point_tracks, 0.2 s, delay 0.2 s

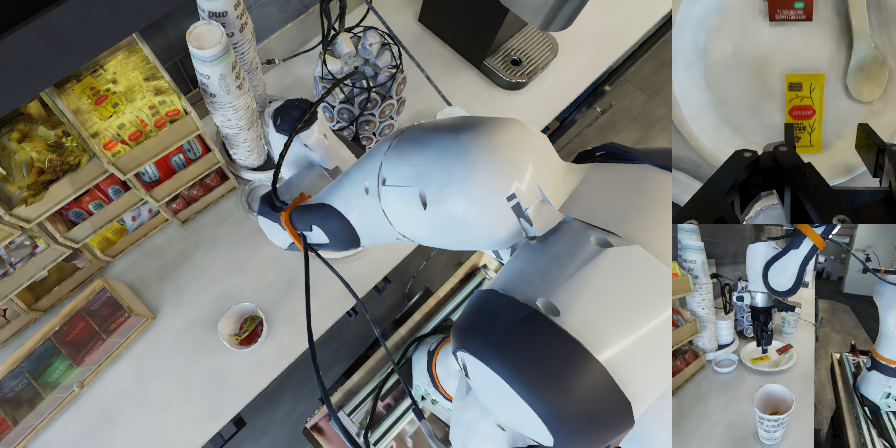R -51 -34 871, 2 34 94, -15 93 -34, 49. Camera 882, 0 -31 -95
0: (308.2, 184.9, 0.759)
1: (315.6, 194.4, 0.883)
2: (310.3, 223.2, 0.860)

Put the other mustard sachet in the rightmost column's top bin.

0: (309.0, 182.8, 0.759)
1: (314.9, 191.6, 0.884)
2: (310.2, 220.7, 0.862)
